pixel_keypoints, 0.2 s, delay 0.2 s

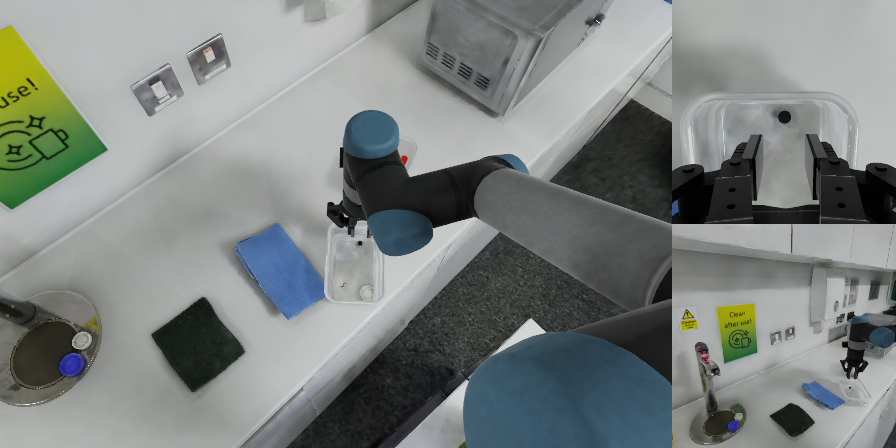R 49 10 841, 0 46 89, 100 4 -2, 25. Camera 832, -1 -47 -88

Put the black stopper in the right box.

R527483563516525555533526555
